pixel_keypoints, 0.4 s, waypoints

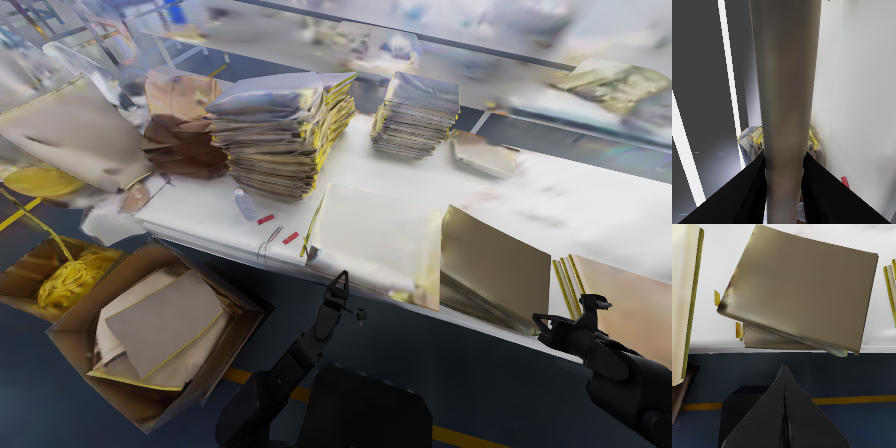R 520 243 495, 8 -6 99, 96 27 -6, 0. L 26 164 614, 38 -80 46, -6 47 88, 27. Base. Camera 810, 9 -50 -86

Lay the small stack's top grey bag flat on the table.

R760690499696638500704642500 L477629577492578550493576591 B500500500
